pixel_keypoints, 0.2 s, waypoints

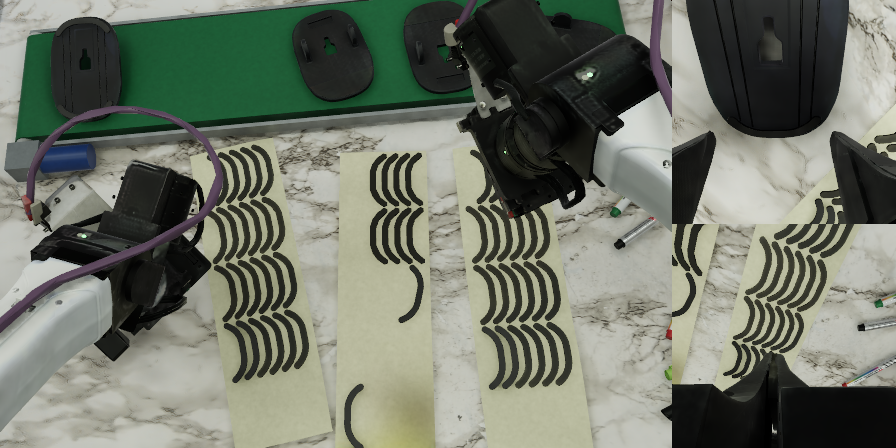R 172 -25 767, -3 9 100, 92 -40 7, 0. L -204 84 877, -29 6 95, 68 -70 25, 86. Camera 852, -9 -38 -92

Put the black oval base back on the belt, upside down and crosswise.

R718433500670467500689454500 L327624509351561507280673507
